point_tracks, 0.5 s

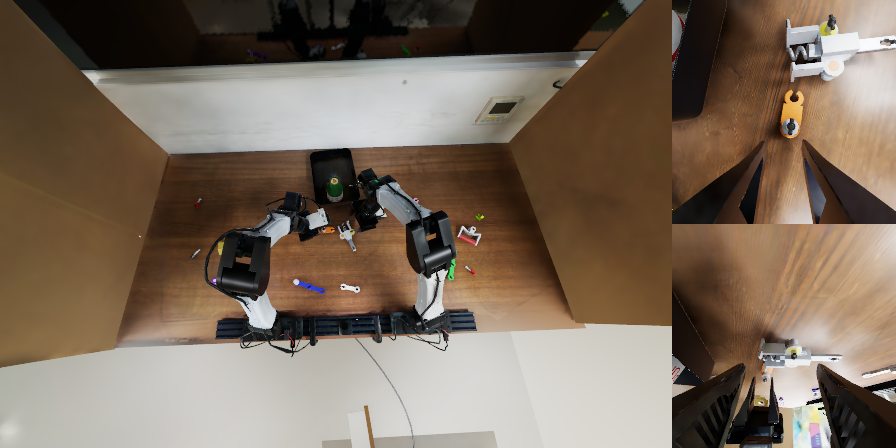R 74 -4 913, -34 49 80, 40 85 -35, 73. L -75 22 942, 48 16 86, 30 89 -33, 38. Camera 910, -1 -37 -93
0: (369.4, 205.9, 0.817)
1: (350.2, 212.9, 0.929)
2: (360.5, 233.4, 0.897)
10: (298.5, 224.8, 0.839)
11: (319.1, 236.1, 0.933)
12: (315.1, 223.0, 0.952)

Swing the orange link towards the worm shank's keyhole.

0: (369.5, 205.9, 0.817)
1: (350.3, 212.9, 0.930)
2: (360.5, 233.4, 0.897)
10: (296.6, 227.4, 0.833)
11: (320.1, 238.0, 0.920)
12: (316.2, 224.5, 0.940)
